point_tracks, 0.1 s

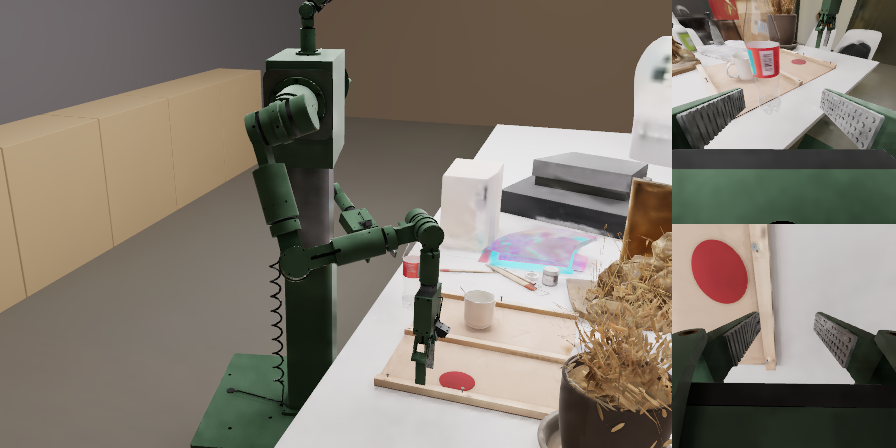R 207 347 1609, 0 94 34, -36 32 -87, 65. L 144 105 2138, 43 63 -64, -89 16 -43, 85. Base. Camera 959, 0 -94 -34
0: (426.7, 326.9, 1.568)
1: (429.0, 363.5, 1.647)
2: (419.9, 382.1, 1.572)
10: (365.0, 232.9, 2.215)
11: (367.8, 260.9, 2.115)
12: (397.0, 254.9, 2.160)
base: (0.000, 0.000, 0.000)

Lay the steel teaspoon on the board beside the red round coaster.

0: (426.7, 327.0, 1.568)
1: (429.0, 363.6, 1.646)
2: (420.0, 382.1, 1.573)
10: (365.0, 233.0, 2.215)
11: (367.8, 260.9, 2.115)
12: (397.0, 254.9, 2.161)
base: (0.010, 0.001, 0.005)
